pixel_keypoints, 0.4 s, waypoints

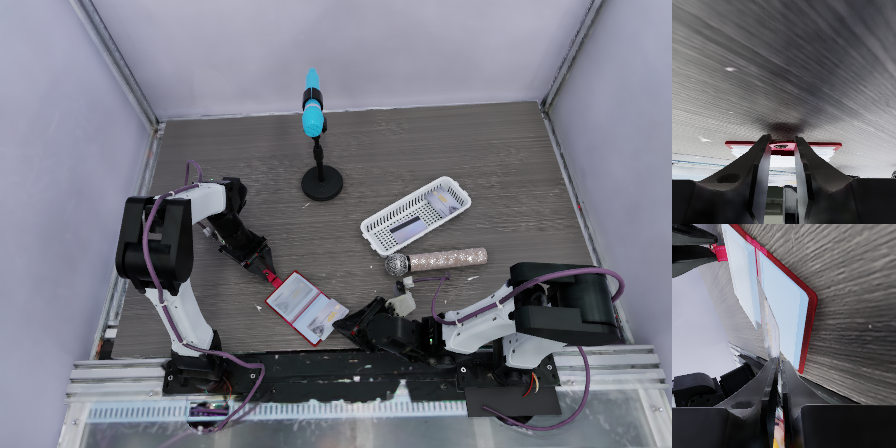R 10 214 934, -61 -19 77, 46 71 54, 2. L -165 114 1032, 30 66 69, 66 -66 36, 19. Camera 953, -5 -51 -86

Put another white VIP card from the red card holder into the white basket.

R542657434504623452508630447 L408524500433568497428577503
